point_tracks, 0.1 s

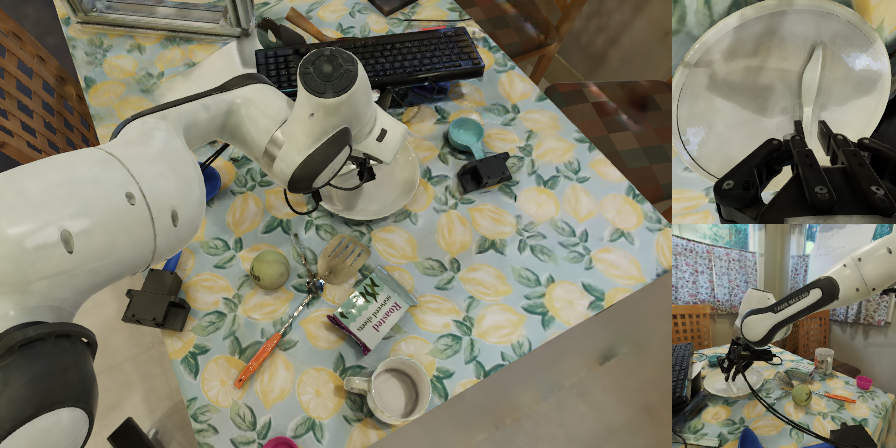R 49 -122 825, 16 16 97, -30 -93 20, 18. Camera 717, 0 -45 -89
0: (353.7, 138.1, 0.709)
1: (364.4, 169.2, 0.822)
2: (358.3, 151.3, 0.829)

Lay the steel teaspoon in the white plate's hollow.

0: (349.6, 129.9, 0.678)
1: (361.6, 164.8, 0.790)
2: (356.6, 146.4, 0.798)
